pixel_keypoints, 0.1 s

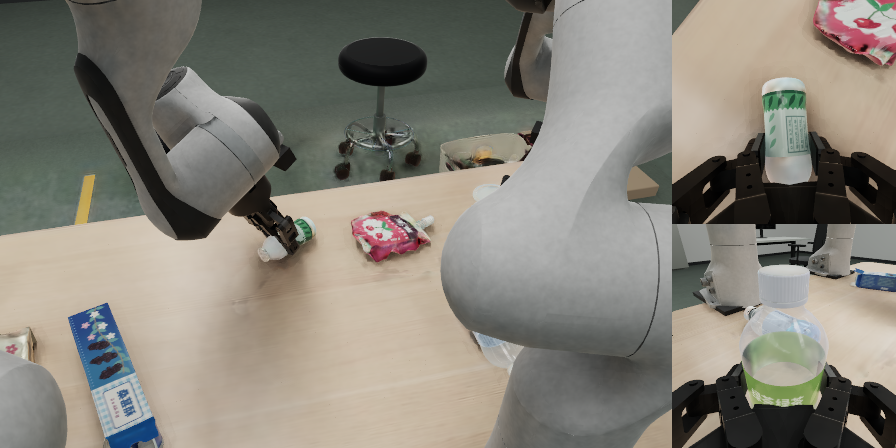R 285 17 876, -49 76 -43, -86 -32 41, 58. L -88 24 941, 36 59 72, 69 35 -63, 37. Camera 629, 0 -79 -62

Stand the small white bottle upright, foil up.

R718406475704499484678487465 L408429477448508490440502465
